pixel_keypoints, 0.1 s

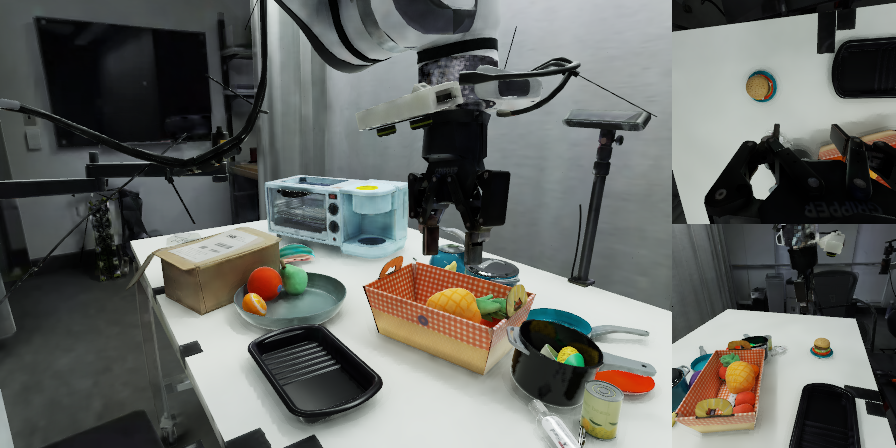R 135 37 498, -2 100 8, -45 -8 89, 69. Camera 421, -2 -97 -25

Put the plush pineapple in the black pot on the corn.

R630399567645550581606532571
